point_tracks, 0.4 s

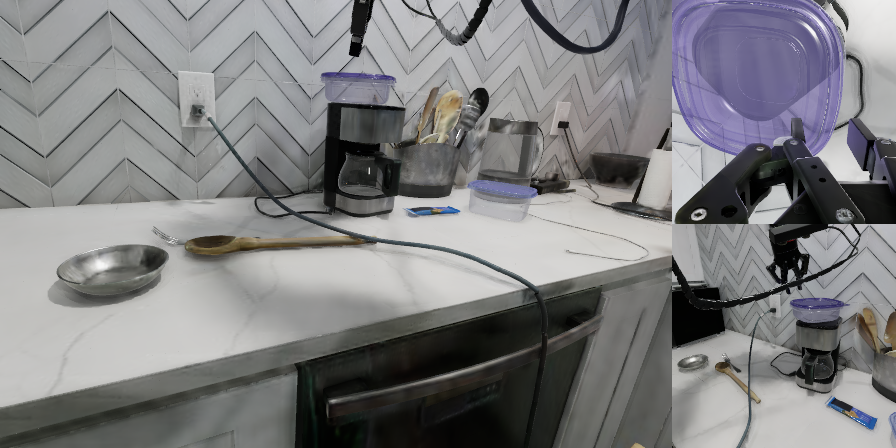R 41 -359 766, -16 81 57, -13 55 -82, 38. Camera 257, 6 -95 -31
0: (368.5, -20.8, 0.698)
1: (357.2, 46.2, 0.790)
2: (354.8, 50.8, 0.742)

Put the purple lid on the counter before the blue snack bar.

0: (368.7, -10.5, 0.704)
1: (358.5, 55.4, 0.794)
2: (355.0, 59.8, 0.746)
